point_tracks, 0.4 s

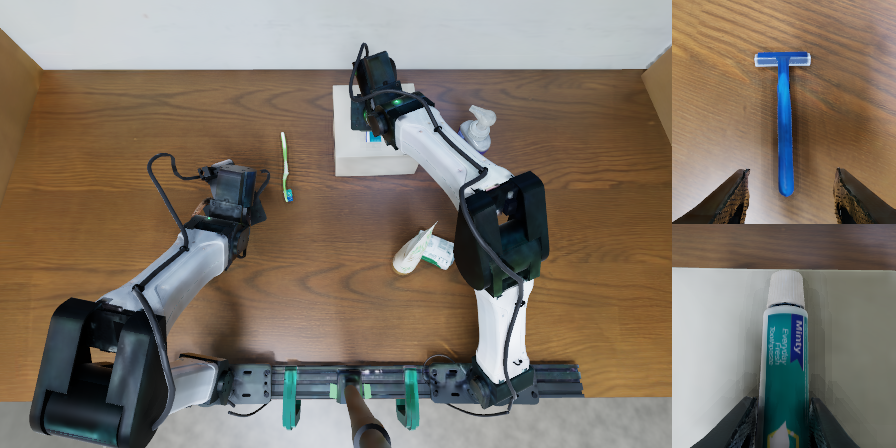R 77 -246 792, -4 -34 94, 100 -4 2, 26. L -207 -44 773, -21 -28 94, 93 -35 11, 42. Camera 792, 0 -32 -95
0: (379.9, 114.1, 0.680)
1: (361.0, 111.0, 0.792)
2: (382.2, 110.3, 0.793)
10: (235.4, 218.3, 0.661)
11: (252.1, 198.2, 0.776)
12: (224.0, 208.2, 0.770)

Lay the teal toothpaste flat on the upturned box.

0: (379.4, 116.0, 0.686)
1: (364.0, 113.8, 0.799)
2: (380.2, 113.2, 0.799)
10: (237.0, 218.8, 0.665)
11: (251.9, 199.3, 0.781)
12: (224.1, 209.4, 0.773)
